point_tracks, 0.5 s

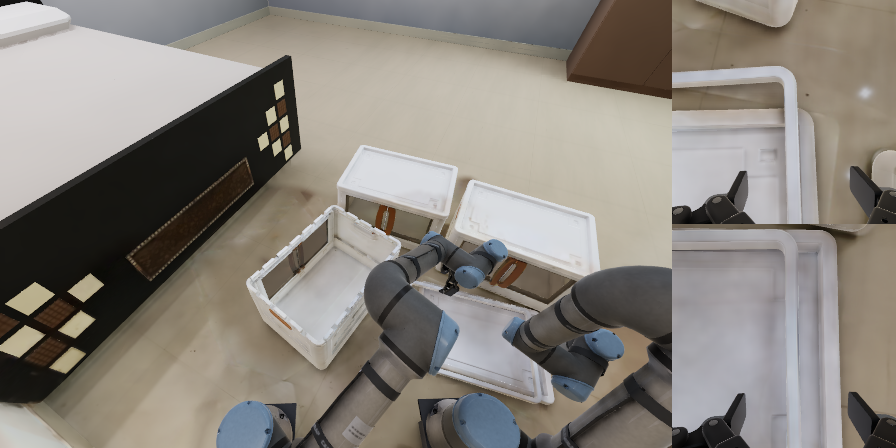R 717 450 994, 10 47 88, 95 20 -22, 88. L 435 242 1173, -27 51 81, 30 -76 58, 87. Camera 1138, 0 -65 -76
0: (561.2, 349.8, 0.889)
1: (523.9, 348.1, 1.006)
2: (558.2, 357.4, 0.982)
10: (459.7, 271.6, 1.075)
11: (442.6, 271.4, 1.204)
12: (440.3, 294.2, 1.142)

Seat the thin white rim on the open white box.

0: (557.3, 351.3, 0.904)
1: (527.4, 351.3, 1.017)
2: (548.6, 357.0, 1.001)
10: (457.9, 274.0, 1.089)
11: (440.8, 277.6, 1.207)
12: (439.3, 291.9, 1.168)
